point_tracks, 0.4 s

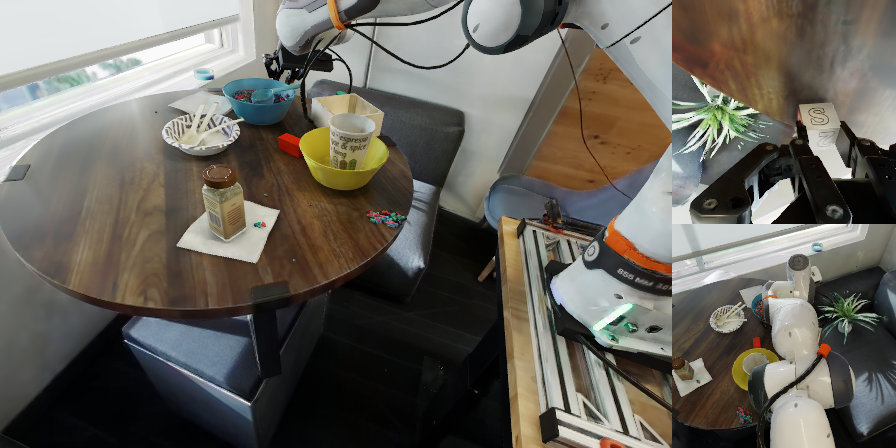R -159 -405 944, -36 40 84, -89 12 -44, 30. Camera 371, 11 -74 -66
0: (291.4, 49.4, 0.843)
1: (289.3, 85.2, 0.955)
2: (272.9, 84.0, 0.933)

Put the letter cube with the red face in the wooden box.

0: (298.9, 19.3, 0.783)
1: (290.8, 60.8, 0.888)
2: (283.8, 60.2, 0.879)
